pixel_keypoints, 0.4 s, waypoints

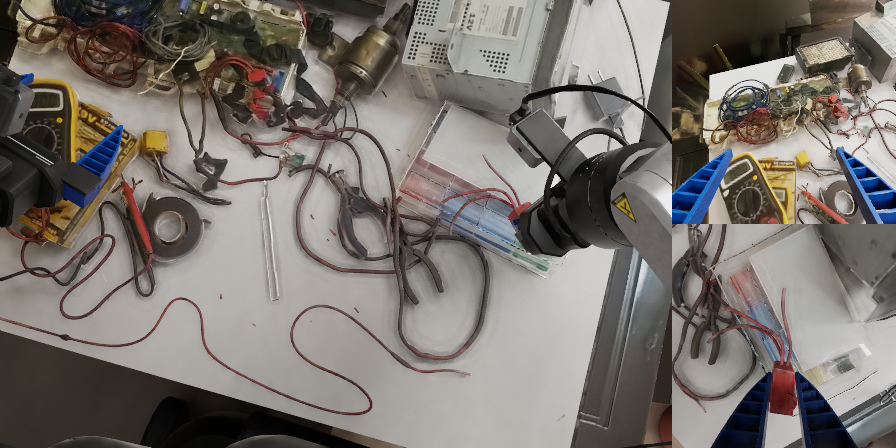R 216 -6 924, -23 6 97, 80 -56 22, 23. L -267 -112 835, 40 -59 71, 86 50 -7, 102. Camera 1000, 0 -16 -99

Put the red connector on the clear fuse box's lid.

R749448514688472515701457509
